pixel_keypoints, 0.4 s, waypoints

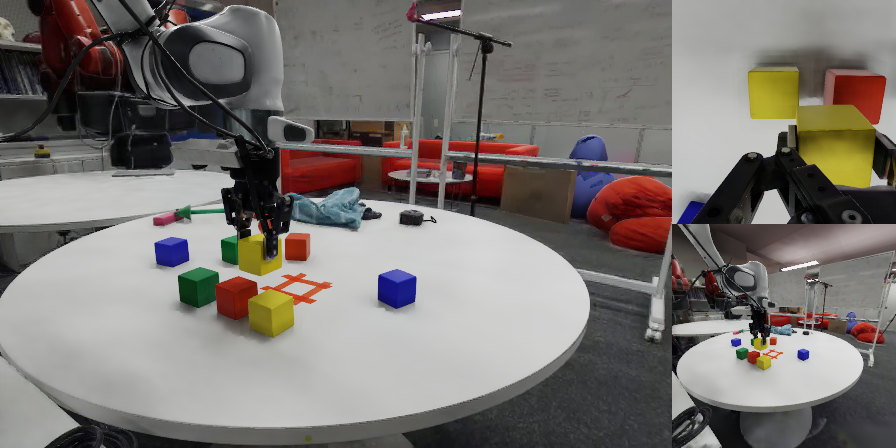R -124 43 653, -2 97 23, -80 -15 58, 51. Camera 322, 0 -96 -26

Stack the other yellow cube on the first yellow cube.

R426437454436557479421551443
